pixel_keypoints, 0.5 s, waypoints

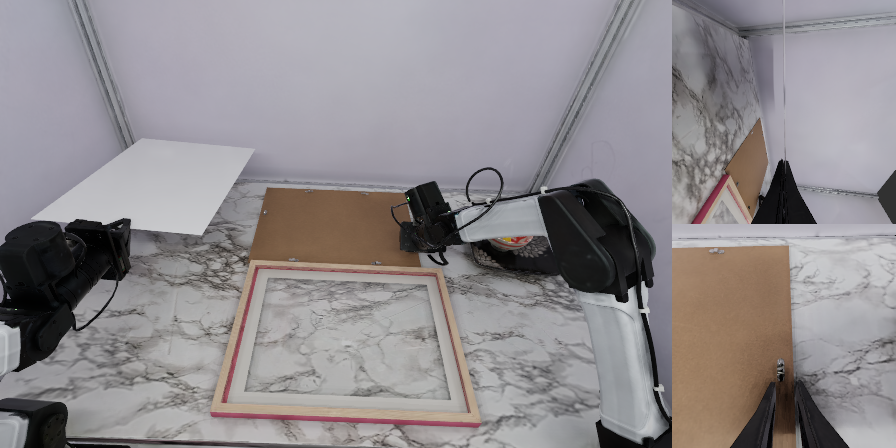R 193 40 919, -3 12 99, 100 5 3, 21. L -373 0 657, 4 -55 84, 8 -83 -55, 2. Camera 640, 4 -76 -65

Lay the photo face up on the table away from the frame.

R589510500567513500584515501 L246555492287482494283492487
